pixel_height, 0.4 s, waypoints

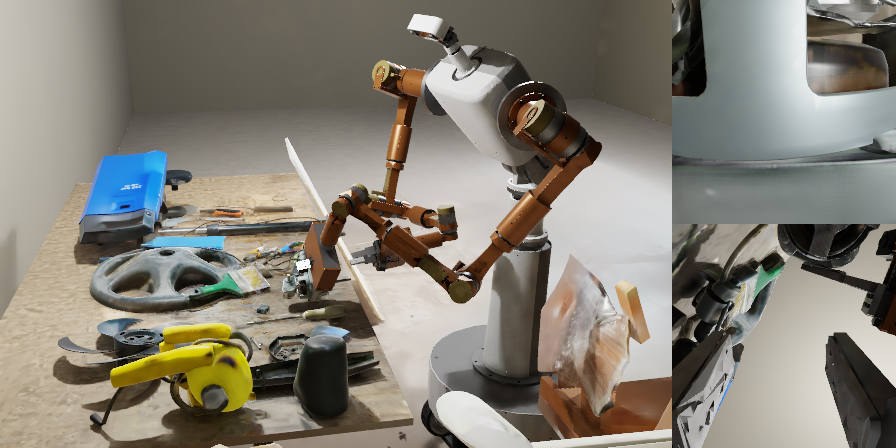R 54 765 1819, -95 12 -29, 11 -75 -66, 33. L -66 789 1710, -28 87 40, -21 -47 86, 76. Camera 854, 0 34 94, 100 0 0

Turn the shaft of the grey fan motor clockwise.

R362274058517486513499 L318286055500474500459
